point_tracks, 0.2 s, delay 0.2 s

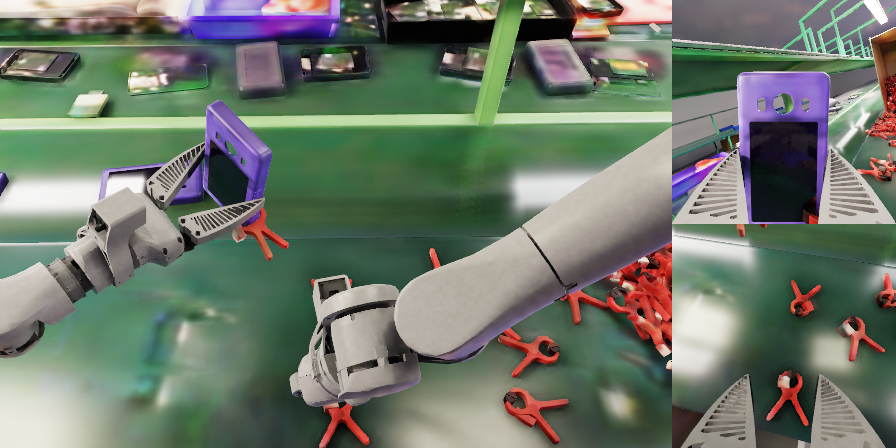R -6 216 781, -10 36 93, 97 -16 17, 86. L -153 -68 817, 69 -54 48, 69 69 -23, 109. Camera 813, 0 -67 -75
0: (341.1, 370.1, 0.670)
1: (293.8, 388.9, 0.772)
2: (368.9, 373.0, 0.790)
10: (160.0, 221.0, 0.759)
11: (259.8, 207.2, 0.803)
12: (201.7, 147.0, 0.832)

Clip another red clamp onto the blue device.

0: (343.0, 387.4, 0.670)
1: (297.3, 403.8, 0.774)
2: (374.7, 391.6, 0.787)
10: (160.0, 220.9, 0.760)
11: (250.5, 197.7, 0.807)
12: (210.3, 155.9, 0.827)
